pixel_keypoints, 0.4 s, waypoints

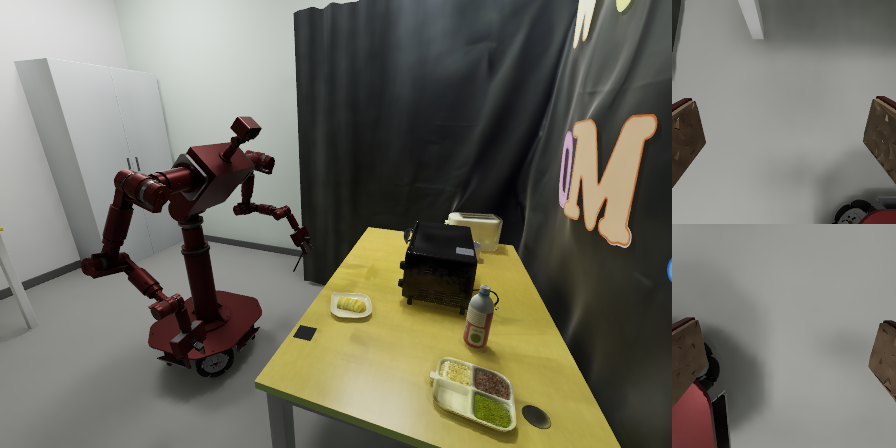R -598 573 1233, 11 95 30, -29 32 -90, 74. L -177 162 1827, 45 88 16, -31 32 -89, 74. Base. Camera 641, 0 -94 -34

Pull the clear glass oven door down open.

R353665500368689500352713500 L473496466483523460488514462 B500500500
